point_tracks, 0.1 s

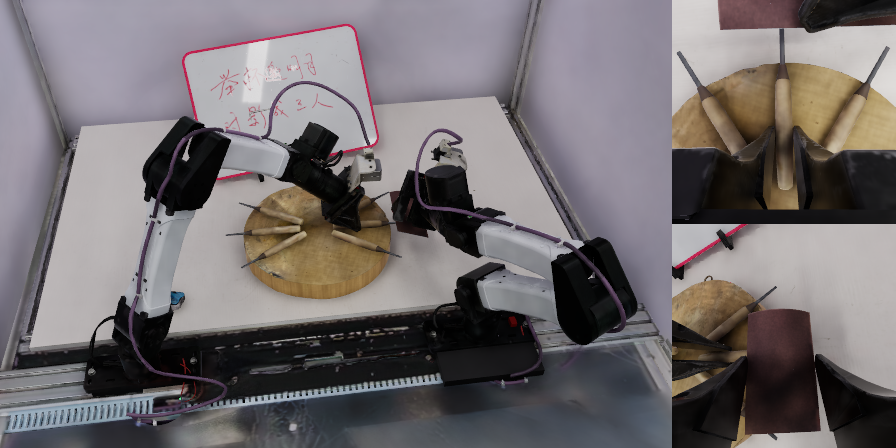R 152 -32 1378, -22 -34 92, 93 19 30, 66. L 44 -6 1419, 77 43 47, 6 68 -73, 15. Camera 1041, 0 -72 -69
0: (432.9, 228.2, 1.269)
1: (392.3, 203.5, 1.366)
2: (431.0, 212.1, 1.391)
10: (311.7, 195.1, 1.363)
11: (358.2, 227.1, 1.406)
12: (356.7, 215.5, 1.432)

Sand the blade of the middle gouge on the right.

0: (433.5, 237.7, 1.275)
1: (398.9, 216.6, 1.380)
2: (428.9, 223.6, 1.397)
10: (308.5, 204.8, 1.368)
11: (351.9, 237.2, 1.418)
12: (351.0, 230.9, 1.434)
